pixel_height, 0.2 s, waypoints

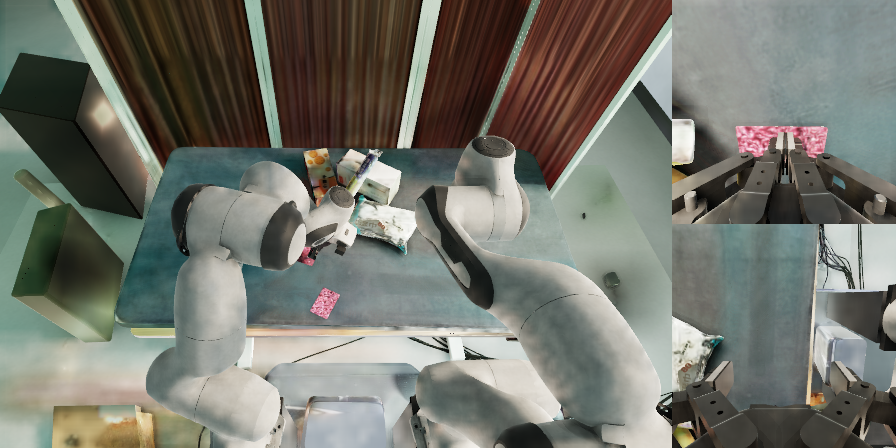R 260 812 499, 0 100 0, 1 0 -100, 85. L -83 1105 665, -27 96 9, -33 -1 -94, 1. Camera 1128, -1 82 57, 100 1 0

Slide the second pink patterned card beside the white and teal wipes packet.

L320255021500500500499
